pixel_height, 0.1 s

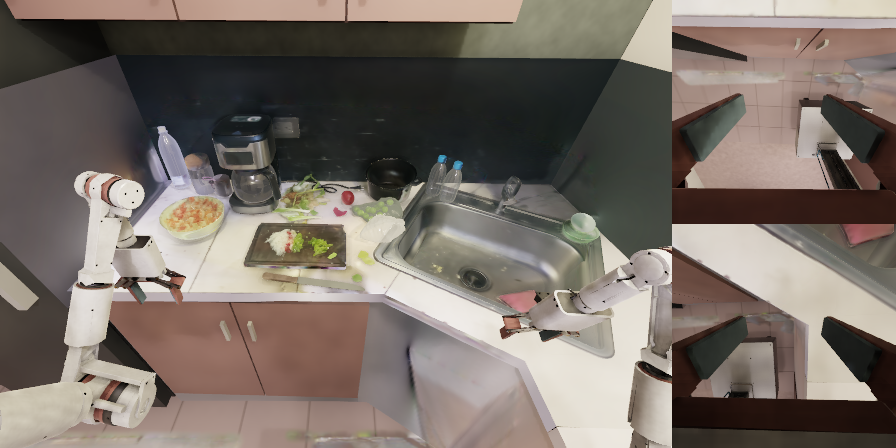R 408 588 331, -2 97 24, 100 4 -5, 78. L -408 573 409, -2 100 0, 100 2 1, 78. Base. Camera 843, 0 64 77, 100 0 0

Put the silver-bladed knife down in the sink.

R522336256500500500500 B509504500
